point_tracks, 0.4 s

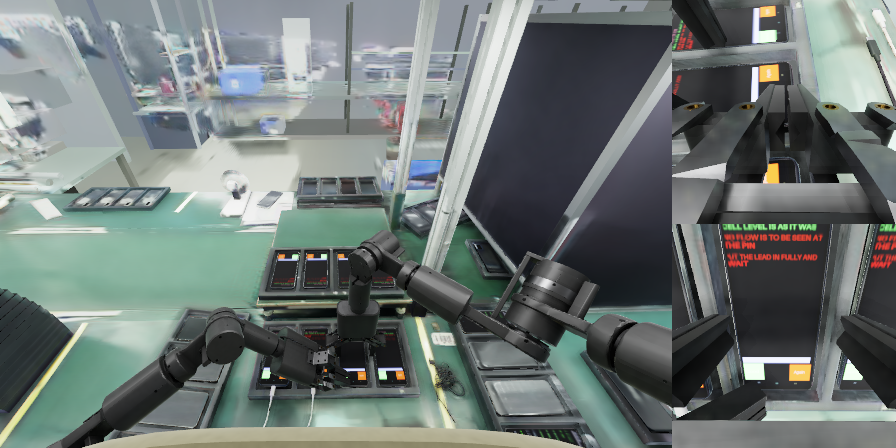R 51 350 734, 0 80 60, 100 -1 1, 76. L 18 383 673, 70 56 43, -4 64 -76, 3. Base. Camera 753, 0 -80 -61
0: (356.8, 327.5, 0.663)
1: (337.1, 353.1, 0.734)
2: (372.5, 352.4, 0.735)
10: (306.9, 361.4, 0.621)
11: (343.0, 382.9, 0.664)
12: (343.2, 373.1, 0.681)
base: (0.000, 0.000, 0.000)

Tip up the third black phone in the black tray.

0: (355.9, 327.5, 0.664)
1: (336.1, 353.0, 0.736)
2: (371.9, 352.5, 0.737)
10: (307.0, 360.4, 0.624)
11: (342.9, 382.4, 0.666)
12: (343.2, 371.6, 0.685)
base: (0.000, 0.000, 0.001)
